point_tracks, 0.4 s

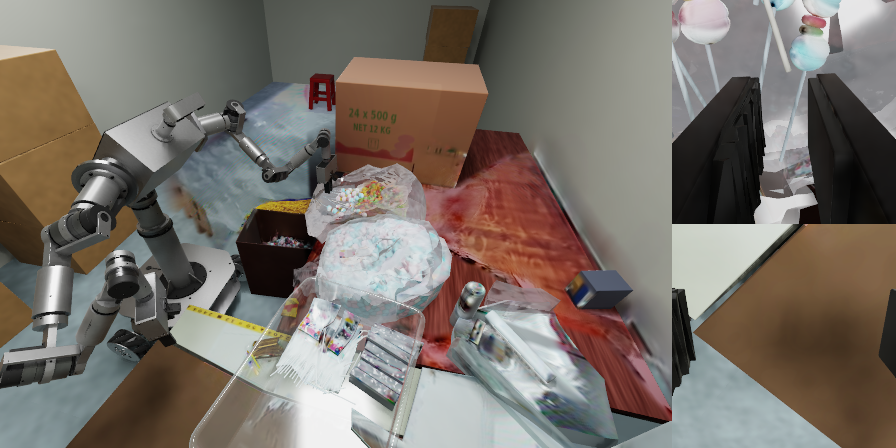R -469 293 827, -5 72 69, 42 64 -65, 72. L -38 -176 1506, 4 76 65, -39 61 -69, 16. Camera 968, 1 -76 -65
0: (152.2, 305.6, 0.744)
1: (167.8, 314.8, 0.856)
2: (169.4, 343.3, 0.797)
10: (327.1, 168.6, 1.428)
11: (327.1, 191.3, 1.493)
12: (330.0, 187.5, 1.518)

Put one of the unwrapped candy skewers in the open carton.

10: (332.1, 171.9, 1.434)
11: (330.0, 194.2, 1.500)
12: (332.0, 190.2, 1.527)
